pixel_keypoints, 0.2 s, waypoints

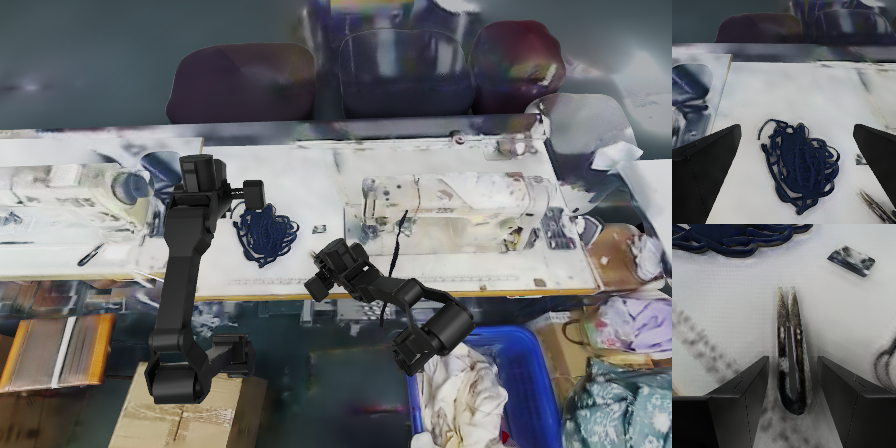R -23 124 1020, -40 -5 92, 75 -59 30, 37. L -247 -81 831, -2 -34 94, 100 -5 0, 86. Camera 973, -2 -47 -88

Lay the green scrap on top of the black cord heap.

R510576500485573501498557499 L378470500418446500369449500
